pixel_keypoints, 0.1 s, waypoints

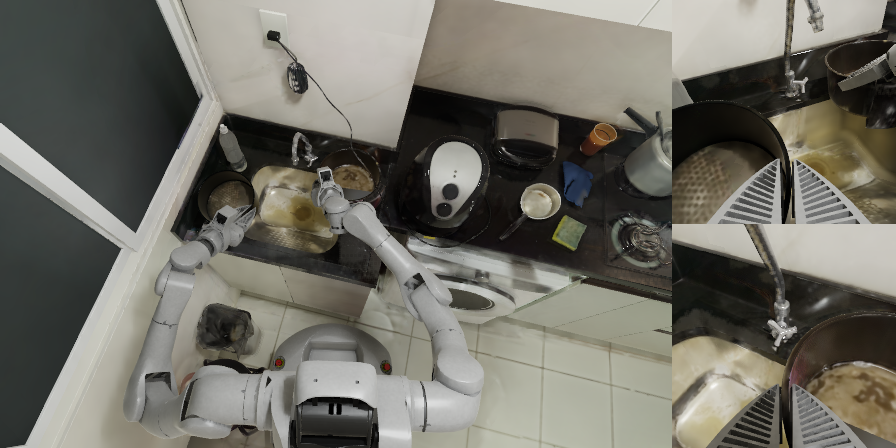R -55 -149 1389, -19 -38 91, 97 -23 11, 8. L -277 -44 1271, 33 -45 83, 86 51 -7, 9. Camera 1289, 1 -40 -92

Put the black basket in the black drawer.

R485448505481433506485433505 L400508486420478484414474483
